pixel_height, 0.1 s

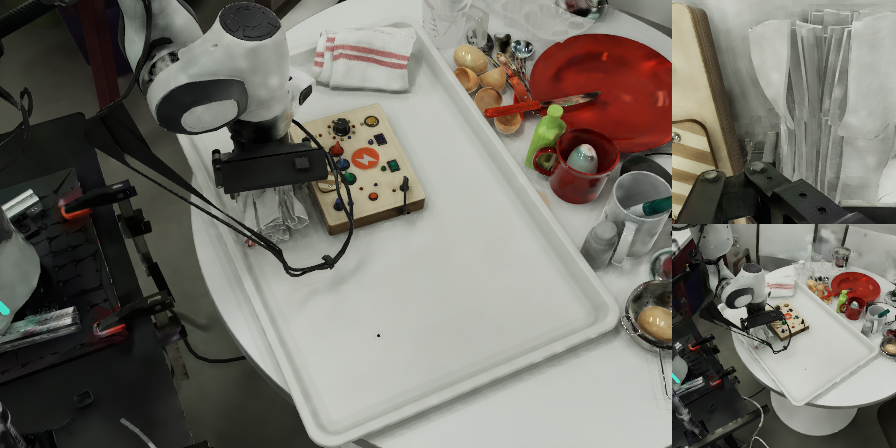R -104 1033 755, -1 100 0, -98 -1 -18, 77. Camera 1060, 0 83 56, 100 0 0

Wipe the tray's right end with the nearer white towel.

R267195022500501499499
